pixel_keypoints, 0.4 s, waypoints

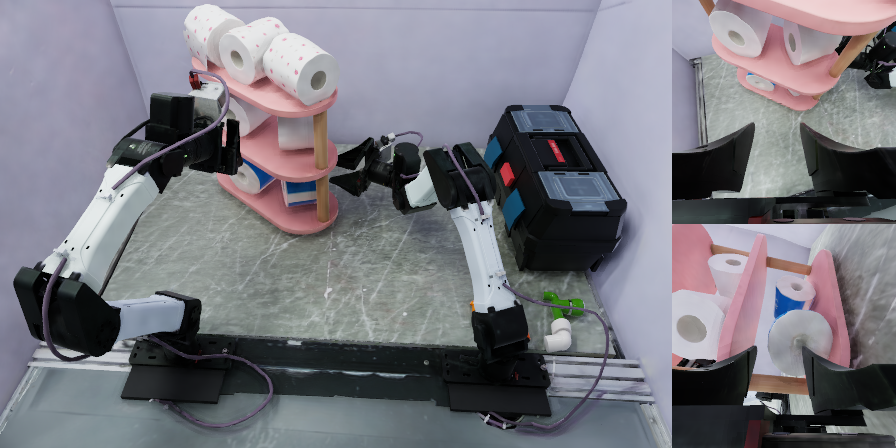R -6 -140 1251, -89 -34 32, 6 60 80, 64. L -221 -136 985, 27 -29 92, 96 21 -21, 63. Camera 884, 0 -72 -69

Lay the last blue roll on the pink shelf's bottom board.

R578429498533387495534425500 L356414500409403499369391501
